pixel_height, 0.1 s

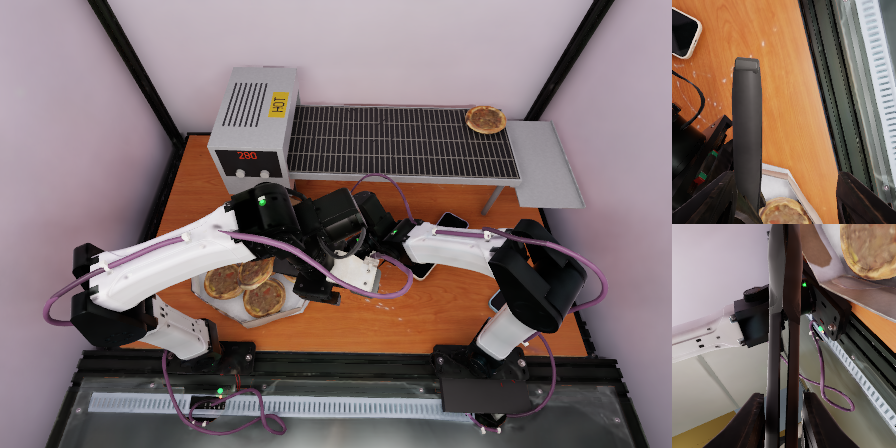R -65 686 286, -86 33 -39, 40 91 -9, 17. L -5 587 228, 34 94 -5, -27 5 -96, 50. Camera 851, -1 85 52, 100 2 0

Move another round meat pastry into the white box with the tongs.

R310287140494495503494 L352284243496505494501
